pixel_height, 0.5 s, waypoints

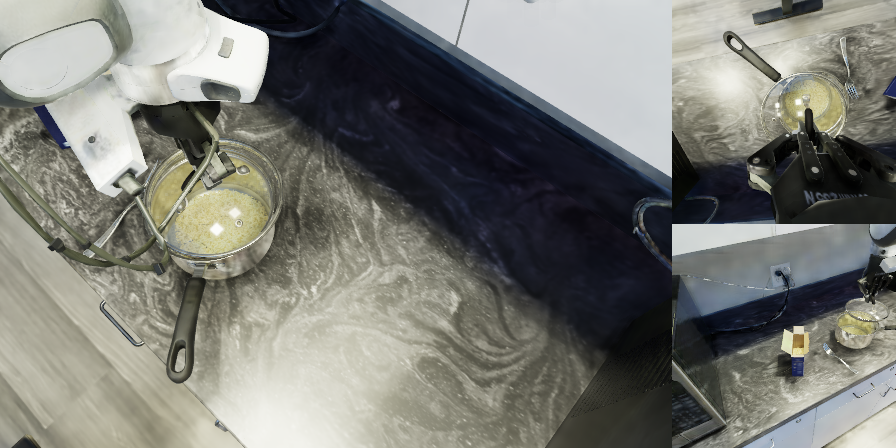R -143 519 333, 0 100 0, -59 0 81, 14. Camera 722, 1 89 46, 100 -1 0

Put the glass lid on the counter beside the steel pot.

R292278187500498500487
